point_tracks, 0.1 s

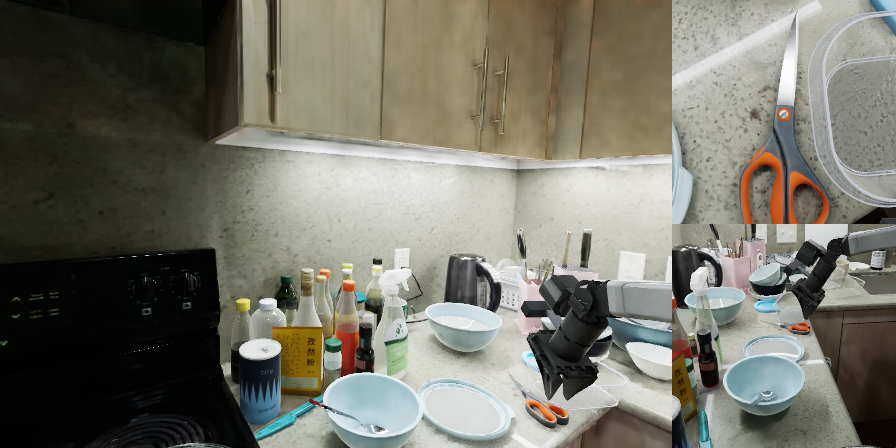R 452 347 662, -2 81 58, 100 1 3, 35. Camera 475, 2 -99 -11
0: (586.5, 361.2, 0.592)
1: (545.4, 395.0, 0.661)
2: (572.0, 394.8, 0.663)

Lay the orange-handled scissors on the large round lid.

0: (578.6, 365.0, 0.613)
1: (540.1, 396.3, 0.683)
2: (563.1, 396.3, 0.685)
